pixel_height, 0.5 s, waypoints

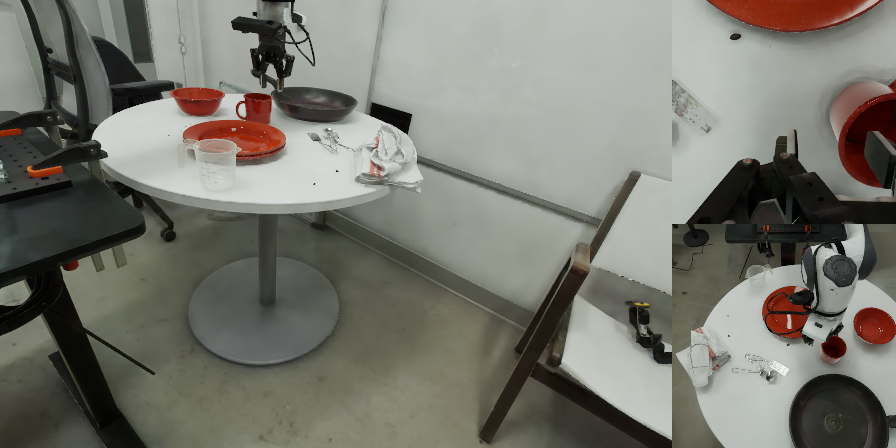R -165 230 1098, 0 100 0, -90 0 43, 52. Camera 353, 6 53 85, 99 -11 0

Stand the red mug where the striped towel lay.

R270087118499500500499
